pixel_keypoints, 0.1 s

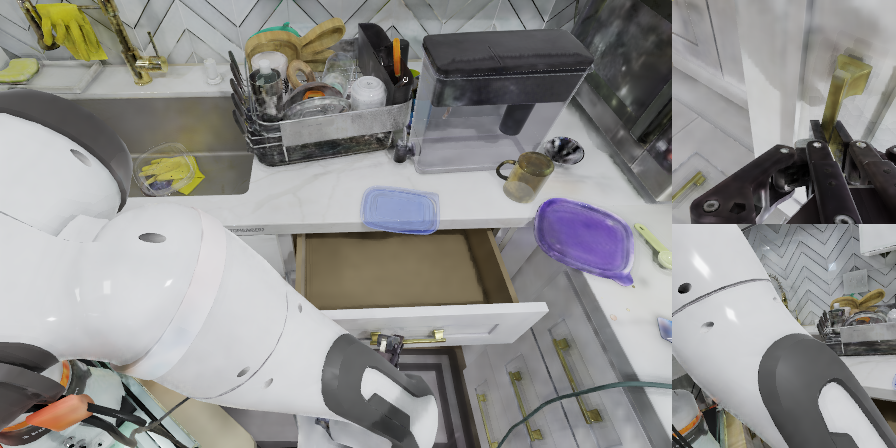R 124 242 717, 44 -26 86, -3 -96 -27, 11. Camera 569, 0 -61 -79

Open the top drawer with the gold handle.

R542754481561699482562687486
